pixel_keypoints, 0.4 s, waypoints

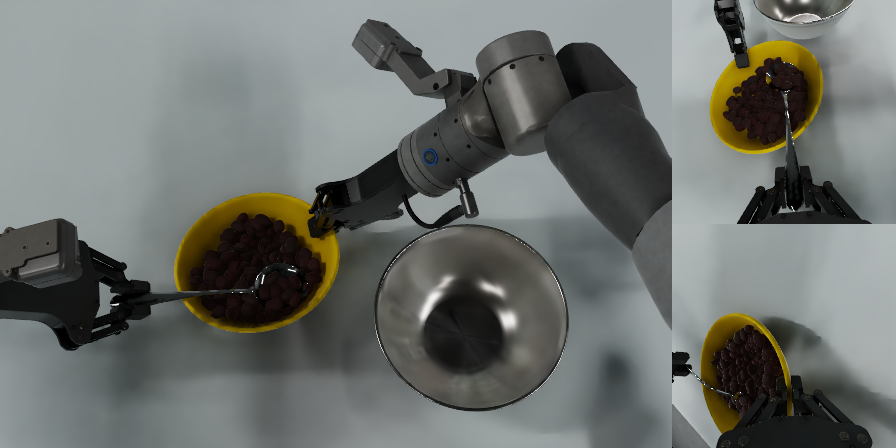R -14 3 923, -61 39 69, 75 1 66, 5. L -173 67 882, 80 12 59, 10 94 -32, 14. Camera 895, 0 -39 -92

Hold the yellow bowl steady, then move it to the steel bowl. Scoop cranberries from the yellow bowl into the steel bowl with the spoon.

R571423500476504501492506497 L152565505292603498290571495
